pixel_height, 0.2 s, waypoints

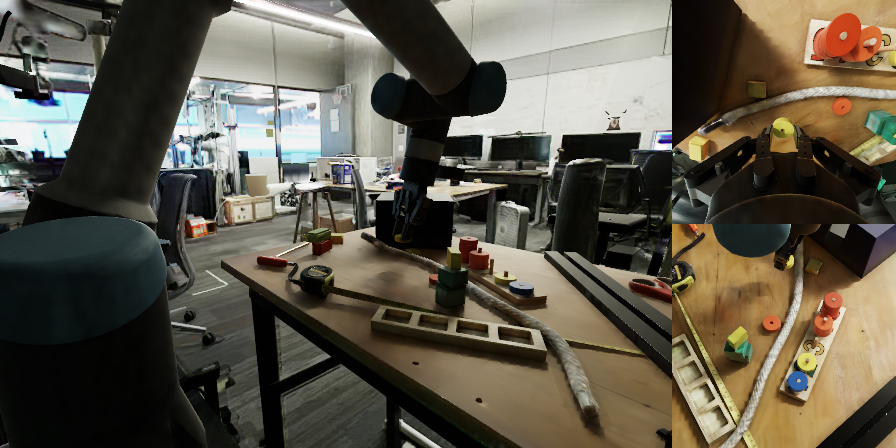R 142 175 725, -24 97 -6, 25 0 -97, 33. Camera 250, 0 21 98, 100 2 0

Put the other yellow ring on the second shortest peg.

R403229079499499500467
